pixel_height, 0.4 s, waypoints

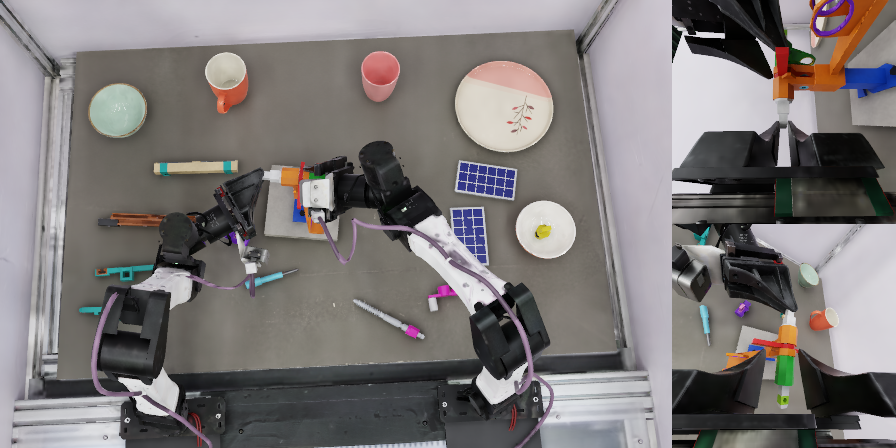R -54 1245 408, -90 39 18, -2 -47 88, 50. L -145 1265 426, 86 -1 50, 1 100 0, 12. Camera 1441, 0 97 26, 100 0 0

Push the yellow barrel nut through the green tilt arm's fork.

R328182177495512490501 L260178176500500500488
